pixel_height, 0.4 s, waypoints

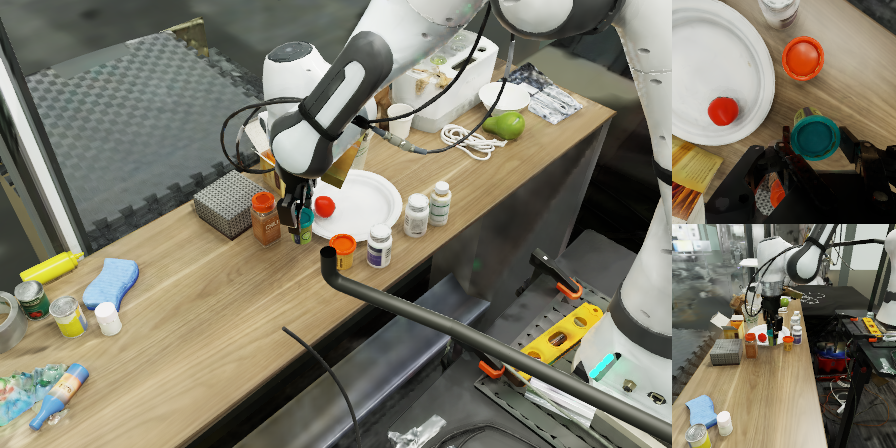R -69 806 829, 1 100 0, -31 0 -95, 50. Camera 912, 0 70 71, 100 0 0

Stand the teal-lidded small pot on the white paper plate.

R320174120500567501459
